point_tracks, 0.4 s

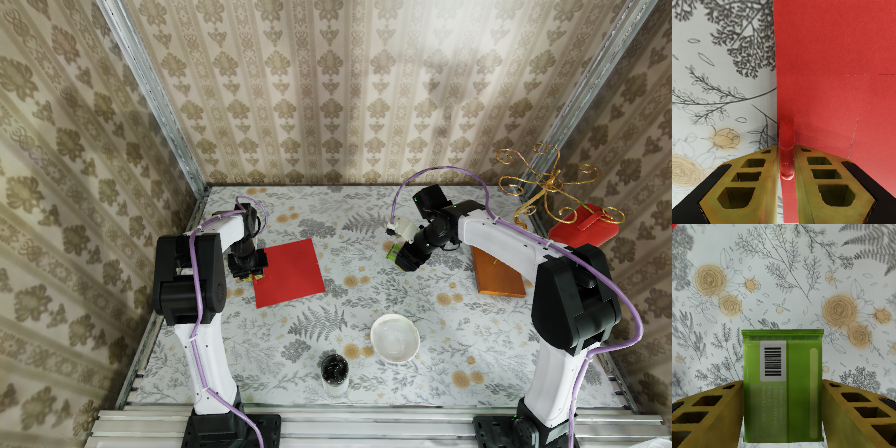R 184 86 844, -33 43 84, 53 -66 54, 47. L -237 152 906, -1 64 77, 96 -20 17, 8. Camera 811, -1 -63 -78
0: (430.4, 238.5, 0.743)
1: (399.1, 264.8, 0.826)
2: (409.4, 247.1, 0.862)
10: (245.1, 253.2, 0.814)
11: (258.9, 275.5, 0.909)
12: (249.0, 277.7, 0.904)

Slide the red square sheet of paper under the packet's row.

0: (430.3, 239.0, 0.744)
1: (400.0, 263.9, 0.830)
2: (408.7, 248.8, 0.861)
10: (247.5, 252.4, 0.806)
11: (260.5, 275.3, 0.900)
12: (253.5, 276.9, 0.897)
